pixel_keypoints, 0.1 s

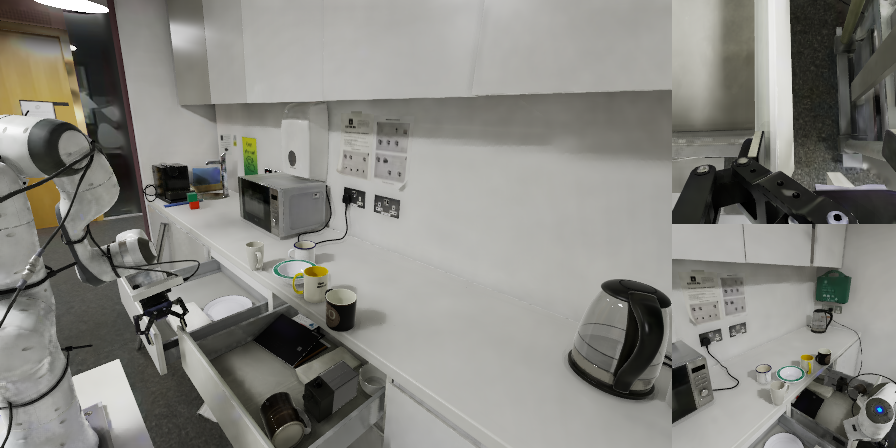R -506 348 1000, 36 93 0, -75 29 -60, 88. Camera 580, 2 -95 -31

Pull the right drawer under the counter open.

R306623472337670475297694468
